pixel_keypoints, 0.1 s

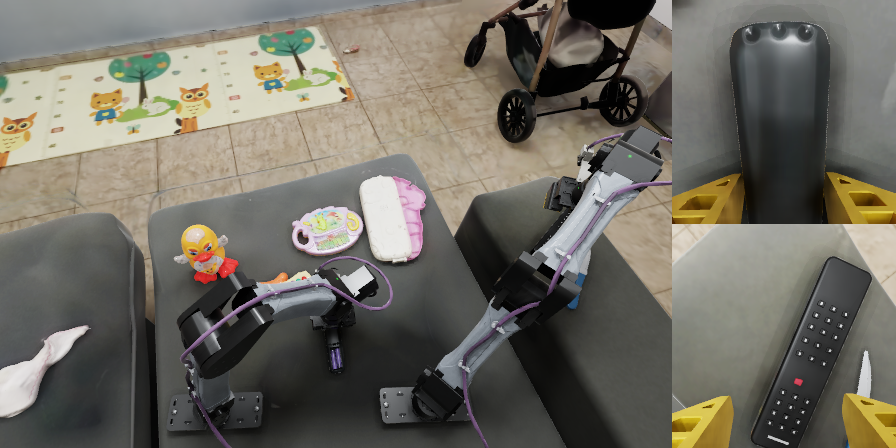R 508 -34 820, 18 22 96, 93 27 -24, 55. L -13 236 939, -5 41 91, 99 -9 10, 39. Camera 935, 1 -54 -84

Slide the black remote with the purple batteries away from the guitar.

R737441547694460540732473542 L498646478504657480485662479
